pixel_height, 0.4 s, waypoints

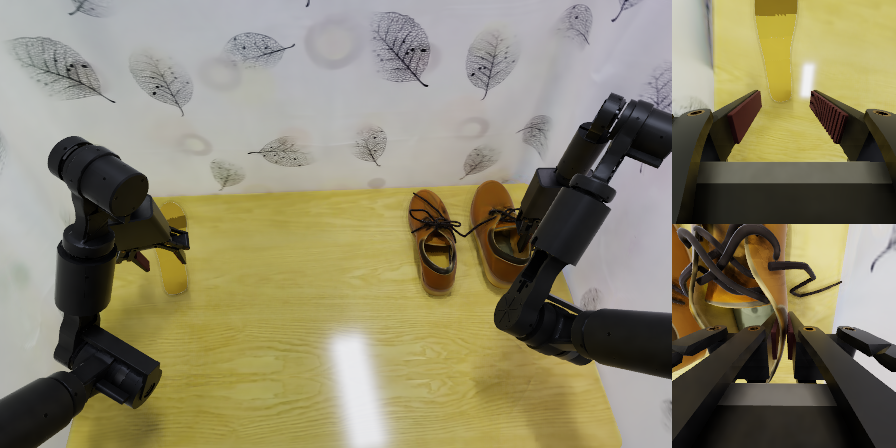R 396 816 473, 3 100 -2, 100 -3 -3, 8. L -335 782 415, -3 99 13, 97 0 23, 62. Camera 892, 0 84 54, 100 0 0

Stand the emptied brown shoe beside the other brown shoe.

R524251054500498499492 L165261110500501500502
